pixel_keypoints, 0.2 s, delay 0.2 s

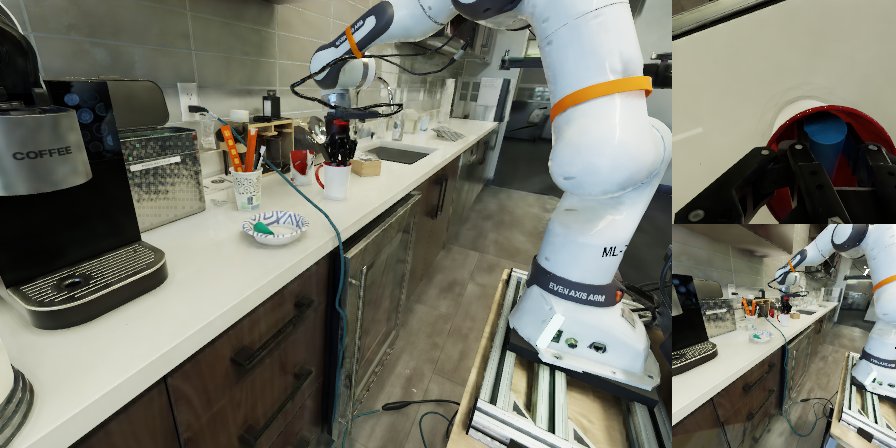R 14 -165 1002, 8 96 26, -77 22 -59, 29. Camera 351, 5 -91 -41

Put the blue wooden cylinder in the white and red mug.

R501363504506422497501423514
